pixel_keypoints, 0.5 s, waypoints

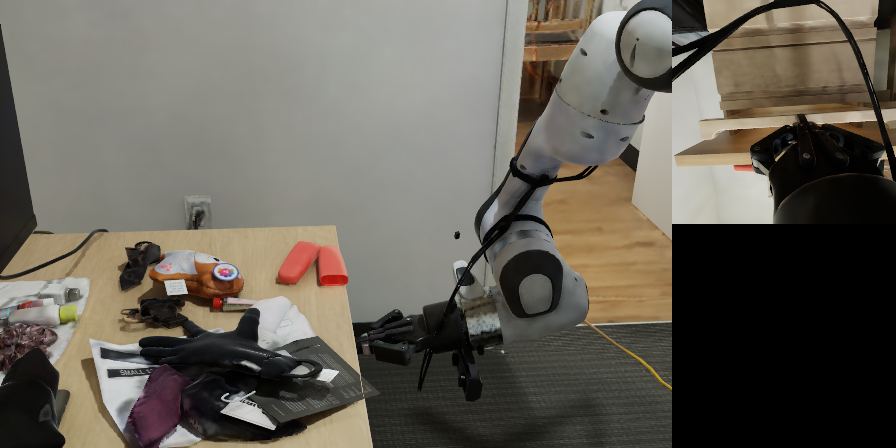R 25 184 1246, -97 23 7, 2 36 -93, 0. Camera 605, 0 -91 -42

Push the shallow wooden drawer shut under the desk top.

R557674500478692498478704494
